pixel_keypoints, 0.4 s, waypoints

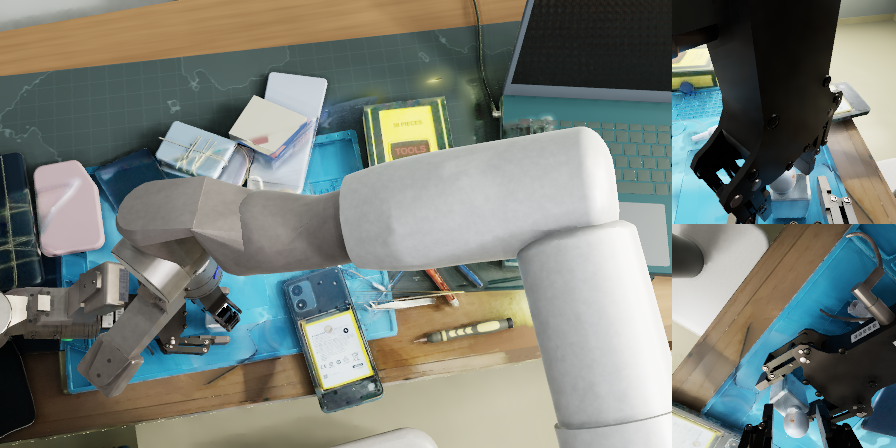R -146 96 928, 0 32 95, -75 -62 21, 39. L -143 111 955, 93 6 36, 7 94 -32, 52. Camera 969, 0 -32 -95

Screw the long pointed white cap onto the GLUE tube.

R362566471401631475358583475 L250631483353685487354590487
